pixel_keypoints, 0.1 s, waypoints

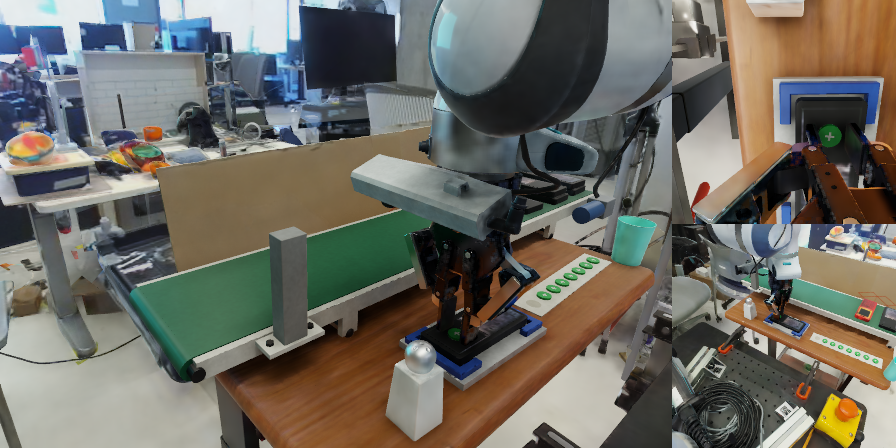R 125 104 452, -1 93 37, -61 -30 73, 25. Camera 295, 2 -93 -37

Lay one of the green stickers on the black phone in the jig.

R640477488645659485604626493
